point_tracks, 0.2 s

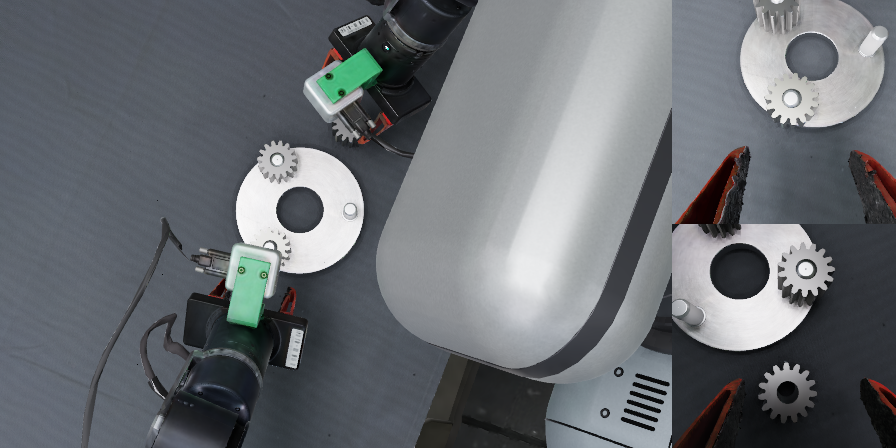R 9 -116 930, -43 43 79, -58 -80 12, 59. L -75 67 886, 12 -43 89, 98 21 -3, 51. Camera 960, 0 -17 -99
0: (401.5, 42.3, 0.835)
1: (367.3, 141.4, 0.926)
2: (322.3, 80.9, 0.935)
10: (231.4, 361.9, 0.779)
11: (294.7, 300.3, 0.885)
12: (223.9, 284.6, 0.887)

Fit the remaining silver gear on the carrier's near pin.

0: (403.2, 41.3, 0.837)
1: (369.3, 141.5, 0.927)
2: (323.3, 81.1, 0.937)
10: (231.7, 361.9, 0.779)
11: (295.0, 300.2, 0.885)
12: (224.0, 284.5, 0.887)
